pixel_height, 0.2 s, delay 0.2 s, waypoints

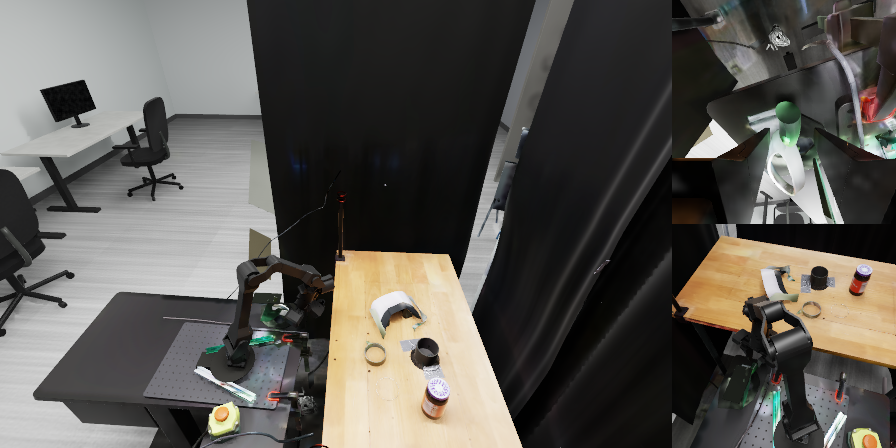R -158 1037 859, -31 94 13, -40 -1 -92, 40. Camera 1076, 0 56 83, 100 0 0

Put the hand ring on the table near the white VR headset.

R296317013500496500502
